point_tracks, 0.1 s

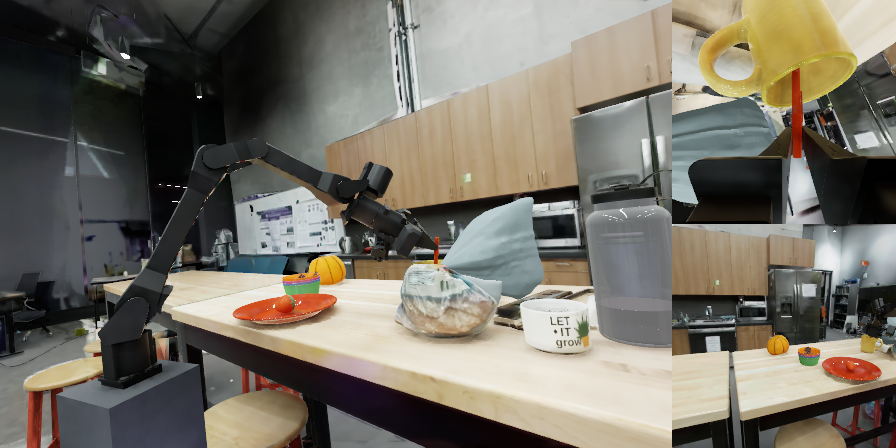R 212 45 720, 89 46 5, 8 -27 96, 8. Camera 191, -11 -99 3
0: (384.5, 219.5, 0.713)
1: (433.6, 246.7, 0.707)
2: (431.1, 242.6, 0.733)

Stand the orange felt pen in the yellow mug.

0: (384.4, 219.5, 0.713)
1: (433.2, 246.1, 0.710)
2: (431.4, 243.1, 0.729)
